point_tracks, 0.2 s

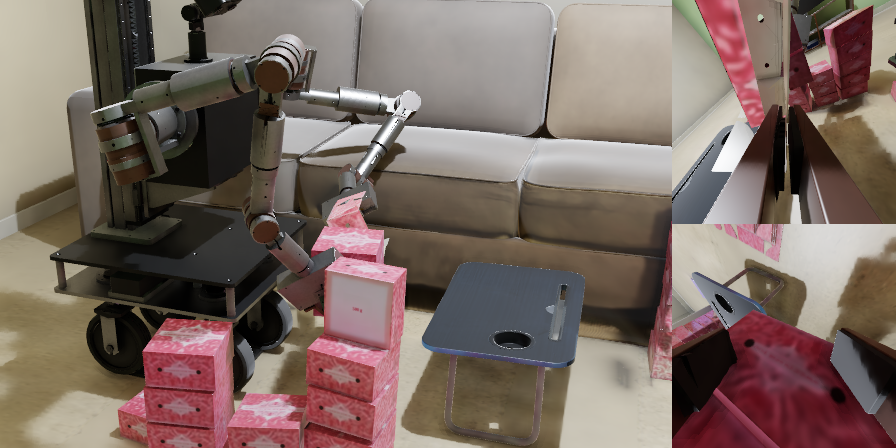R 15 175 1722, 54 58 61, -84 44 33, 72. L 39 10 2060, 3 56 -83, -88 41 24, 3. Camera 1142, 0 -94 -34
0: (311.9, 275.0, 1.648)
1: (361.1, 296.2, 1.707)
2: (325.4, 313.5, 1.737)
10: (349.0, 203.0, 2.160)
11: (347.3, 229.6, 2.063)
12: (355.2, 226.0, 2.057)

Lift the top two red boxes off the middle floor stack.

0: (312.9, 274.6, 1.650)
1: (362.0, 295.7, 1.709)
2: (326.3, 313.0, 1.739)
10: (349.4, 202.8, 2.160)
11: (348.3, 229.4, 2.063)
12: (355.1, 226.1, 2.058)
